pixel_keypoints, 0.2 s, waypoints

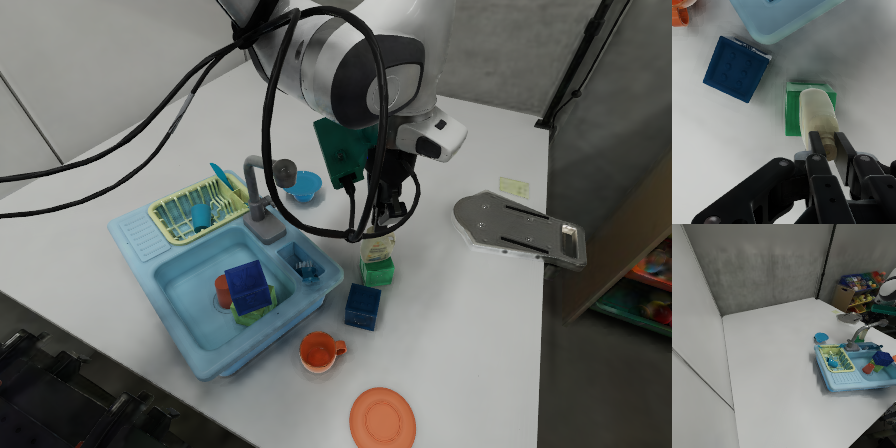R 73 -3 567, -3 70 71, -19 -70 68, 15. Camera 557, 2 -69 -72

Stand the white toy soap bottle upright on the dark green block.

R555417513547509521543496503
